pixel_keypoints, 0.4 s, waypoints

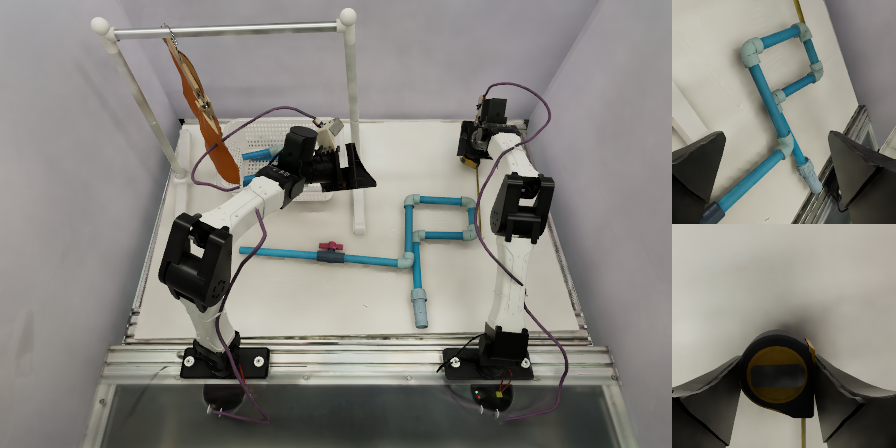R 414 -217 1195, 9 -14 99, 99 13 -7, 55. L 56 -100 936, 81 -14 57, 57 1 -82, 84. Camera 967, 0 -49 -87

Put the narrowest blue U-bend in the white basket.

R641395510622396508639398510 L482444500538435496509441503
